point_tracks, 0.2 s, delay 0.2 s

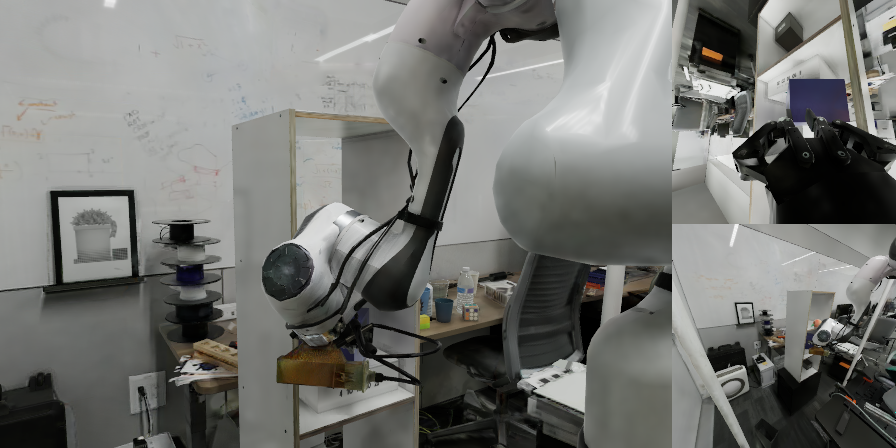R 13 224 841, 21 49 84, -97 -1 25, 30. Camera 184, 0 -99 -10
0: (328.1, 326.1, 0.740)
1: (356.2, 347.1, 0.835)
2: (329.8, 345.0, 0.847)

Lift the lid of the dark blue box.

0: (330.2, 326.1, 0.740)
1: (357.1, 347.7, 0.835)
2: (330.5, 345.3, 0.847)
